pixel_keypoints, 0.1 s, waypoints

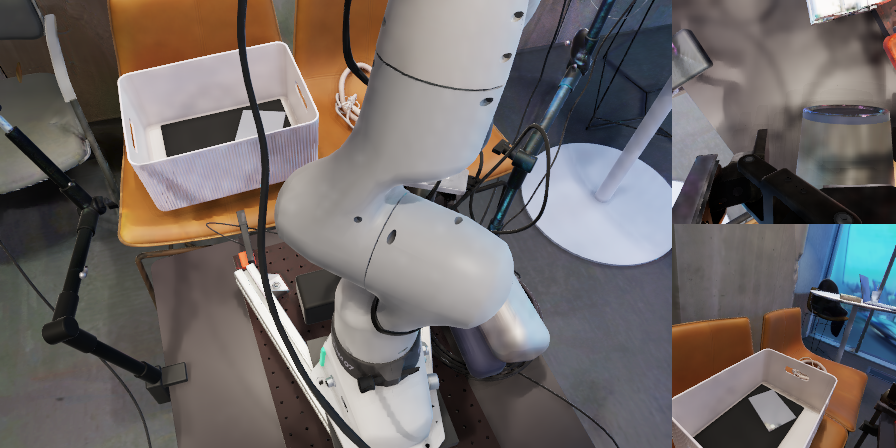R 166 -33 1072, 4 66 75, -97 -16 19, 87. Camera 940, 0 -58 -81

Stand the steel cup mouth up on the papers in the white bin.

R589380523609468503555455502
